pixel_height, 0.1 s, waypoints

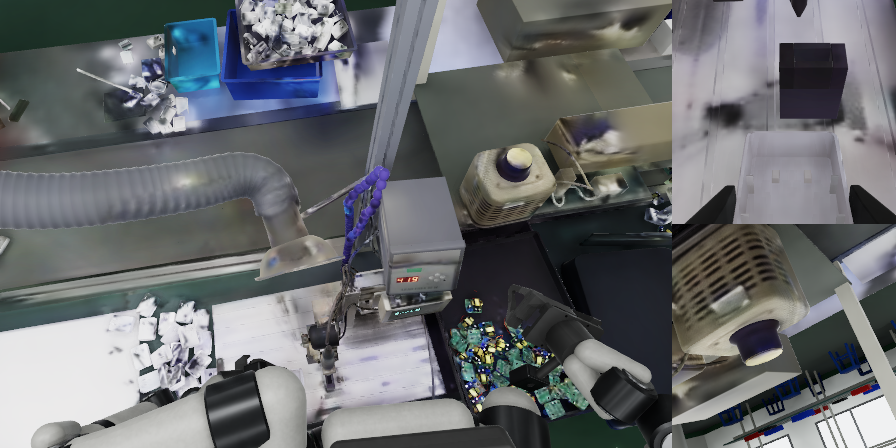R 330 701 206, -4 64 76, -89 -37 26, 89. L -115 982 117, 86 48 15, 18 -1 -98, 37. Camera 1063, 0 90 44, 100 0 0

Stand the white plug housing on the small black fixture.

L286380081500500500463
